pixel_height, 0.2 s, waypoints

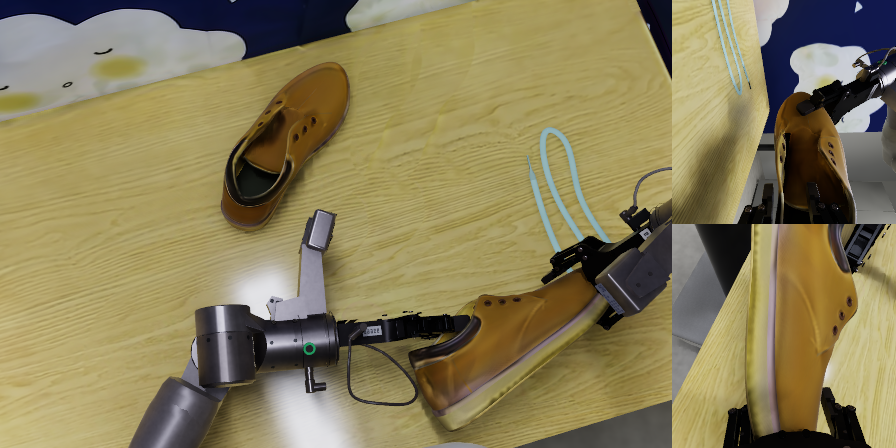R 267 930 202, -51 81 -28, -60 -10 79, 58. L 135 943 172, 99 13 12, 13 -99 -4, 30. Camera 1051, 0 95 30, 100 0 0

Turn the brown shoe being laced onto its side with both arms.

R569298118500500499459 L433310111501499500502
